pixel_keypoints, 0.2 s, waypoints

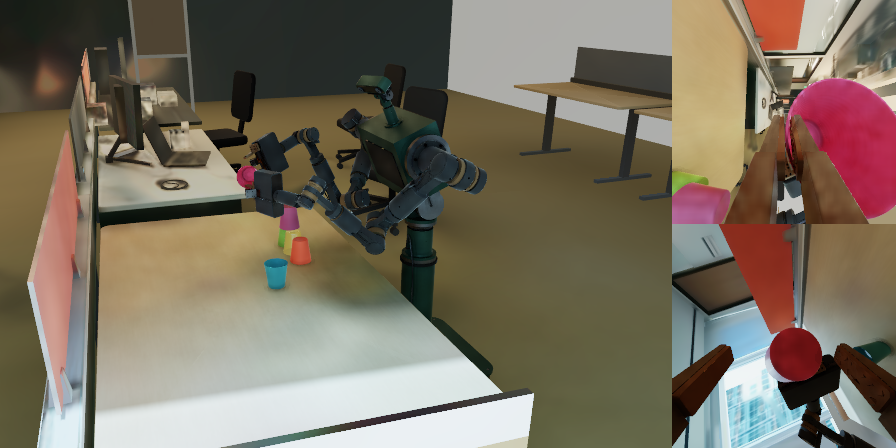R -294 -199 2154, -54 47 -70, 37 88 31, 71. L -291 -121 2058, -71 -21 67, -2 -95 -32, 3. Base. Head 12 49. Camera 882, 0 -94 -34

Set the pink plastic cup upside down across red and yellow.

R437395500410396499423435501 L438453499415438499416444497 B500500500 E500500
